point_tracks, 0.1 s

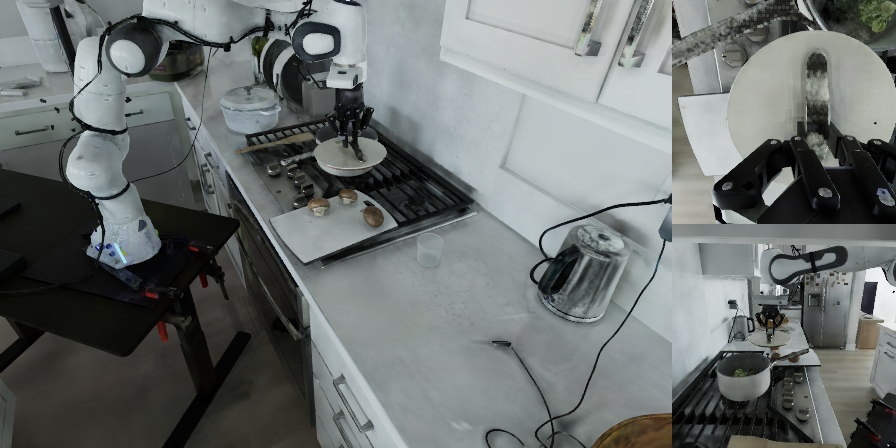R 38 -227 1158, 2 81 58, 89 -27 35, 24. Camera 744, 0 -80 -61
0: (349.9, 98.6, 1.088)
1: (342.9, 143.2, 1.150)
2: (356.9, 140.0, 1.166)

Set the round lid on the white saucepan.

0: (348.2, 87.7, 1.119)
1: (347.1, 131.3, 1.184)
2: (352.6, 129.3, 1.193)
